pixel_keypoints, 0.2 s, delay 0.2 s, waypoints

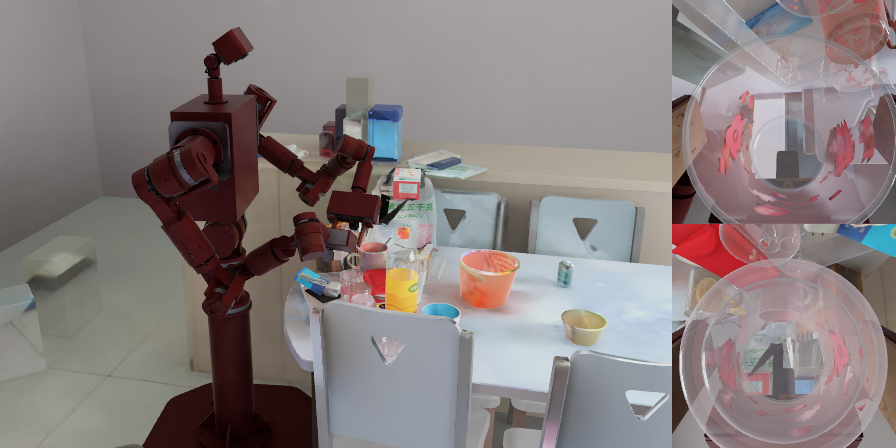R 6 65 1865, 28 26 92, -94 -12 32, 61. L 26 45 1917, -25 89 -38, 94 12 -33, 74. Camera 897, 0 -94 -34

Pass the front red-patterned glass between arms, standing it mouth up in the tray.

R489519500509536504495533496 L519469500517526504502522495
